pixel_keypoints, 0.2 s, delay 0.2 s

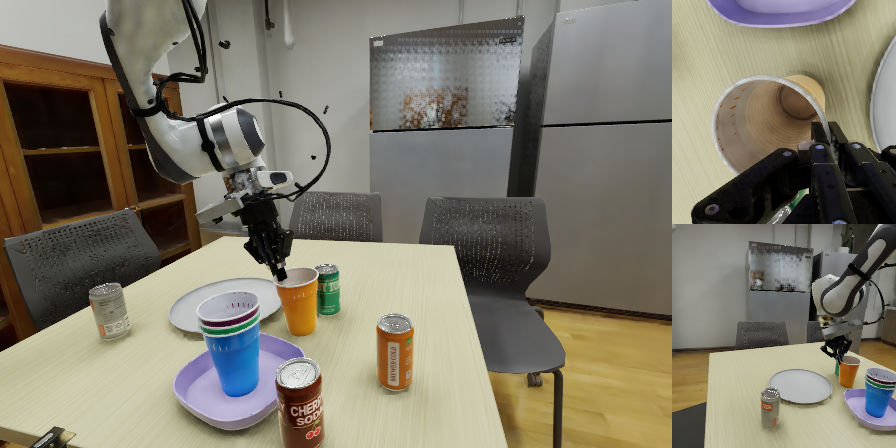R -116 104 674, 31 95 7, -78 21 58, 6. Camera 384, -4 -97 -26

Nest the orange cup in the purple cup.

R422457474444541477438543472
